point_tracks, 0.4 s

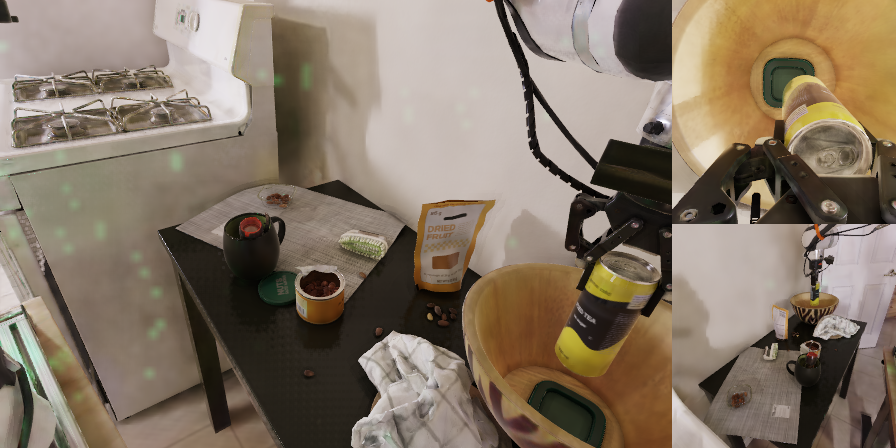R 302 75 428, -4 85 52, -78 -35 52, 58. Camera 508, 4 -84 -54
0: (667.7, 194.0, 0.366)
1: (657.7, 309.6, 0.408)
2: (575.4, 277.7, 0.448)

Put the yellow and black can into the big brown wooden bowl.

0: (670.2, 203.5, 0.369)
1: (637.0, 306.7, 0.423)
2: (597.2, 291.3, 0.442)
